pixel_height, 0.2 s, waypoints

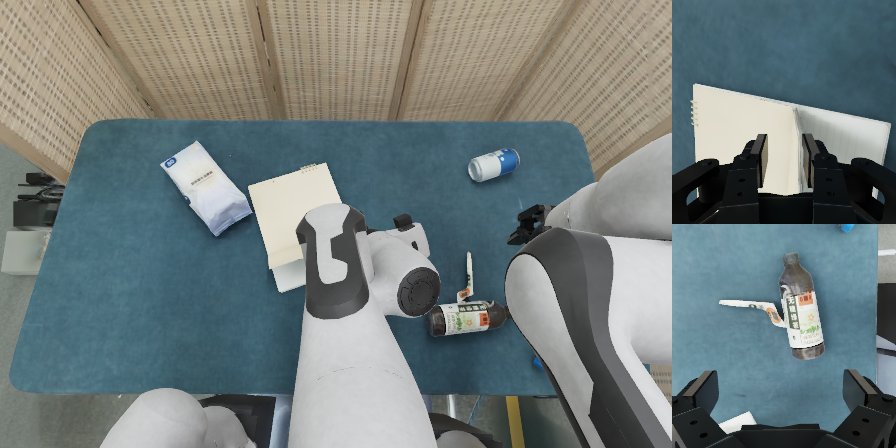R 282 539 137, 0 100 1, -9 1 -100, 85. L 50 749 270, -20 82 54, 34 58 -74, 25. Camera 846, 1 93 37, 100 -1 0

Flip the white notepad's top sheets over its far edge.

L356232095500500500489
